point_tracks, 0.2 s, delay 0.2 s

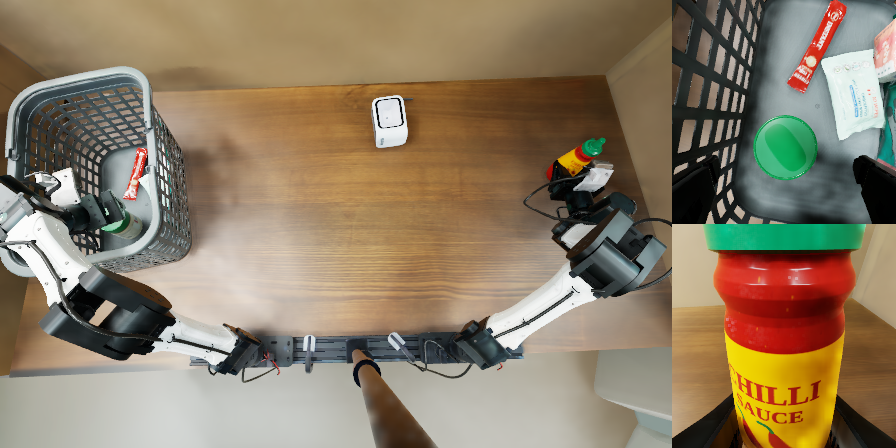R 617 -154 925, 6 -88 47, 100 5 -2, 52. L -545 -22 795, -16 -14 98, 93 -36 10, 97. Camera 905, -2 -29 -96
0: (580.1, 205.0, 0.869)
1: (554.1, 165.6, 0.925)
2: (581.5, 167.0, 0.924)
10: (66.8, 221.4, 0.678)
11: (123.5, 205.1, 0.801)
12: (72.7, 223.6, 0.790)

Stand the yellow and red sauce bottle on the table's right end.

0: (579.8, 204.9, 0.869)
1: (545.2, 165.2, 0.926)
2: (590.0, 167.5, 0.924)
10: (74.3, 223.4, 0.699)
11: (128.5, 206.9, 0.821)
12: (78.7, 225.1, 0.810)
